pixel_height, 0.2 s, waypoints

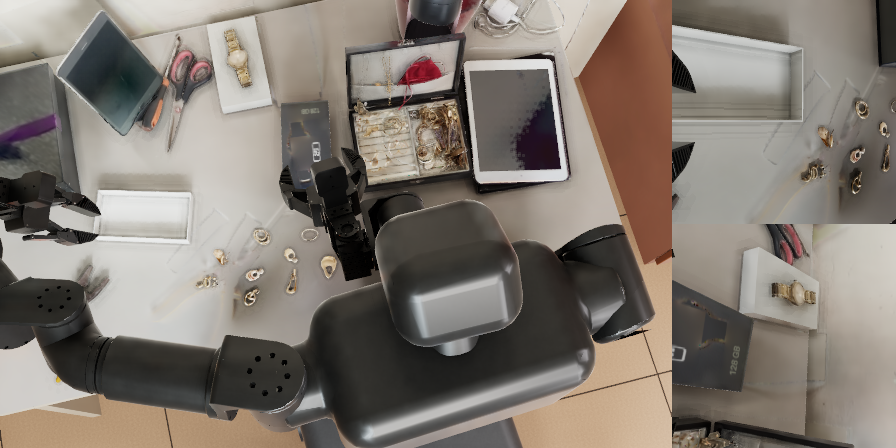R -39 1389 496, -28 50 82, 95 1 32, 94. L -419 1403 379, 61 79 -2, -4 0 -100, 33. Camera 1497, 0 97 26, 100 0 0

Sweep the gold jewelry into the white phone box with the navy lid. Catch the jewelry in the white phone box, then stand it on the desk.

R310149093502512500500 L102230068499499500499
